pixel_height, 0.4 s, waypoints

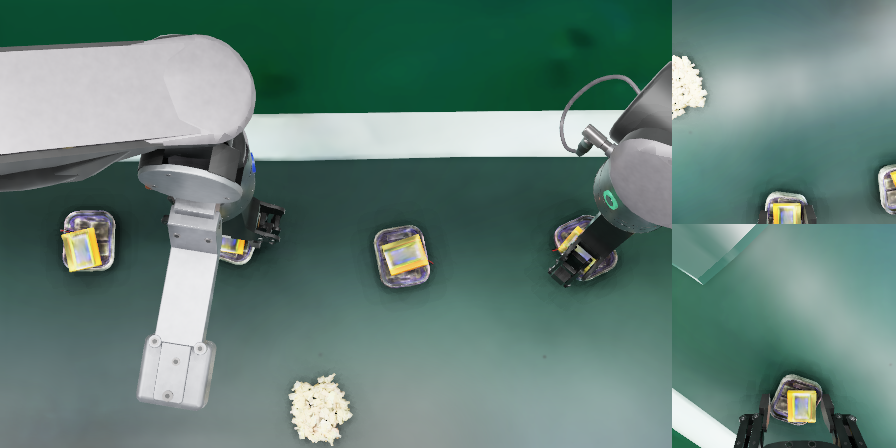R 218 834 185, 0 100 -1, -70 0 -72, 47. L -73 833 192, 0 100 -1, -99 0 14, 34. Camera 857, 1 97 23, 100 -1 0

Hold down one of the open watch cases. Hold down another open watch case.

R590242023501500500487 L229232022501500500498
